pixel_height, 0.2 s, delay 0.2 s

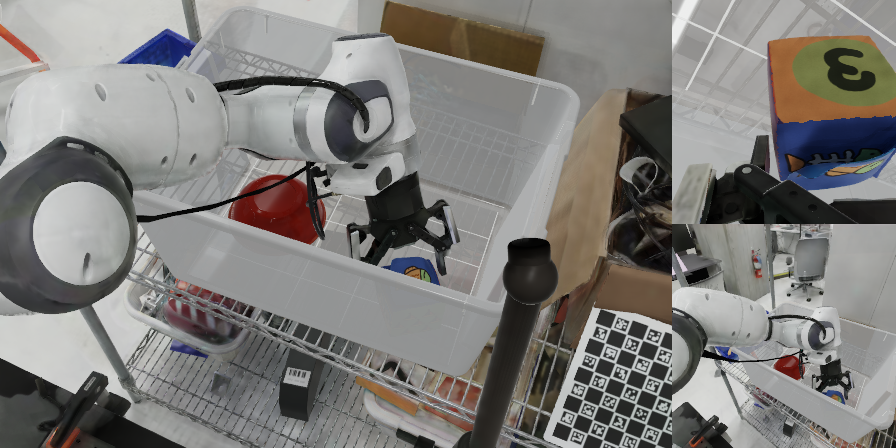R 105 828 514, 21 85 -47, 96 -10 24, 89. Camera 907, 0 80 60, 100 0 0

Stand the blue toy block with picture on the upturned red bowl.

R407283068497501512499
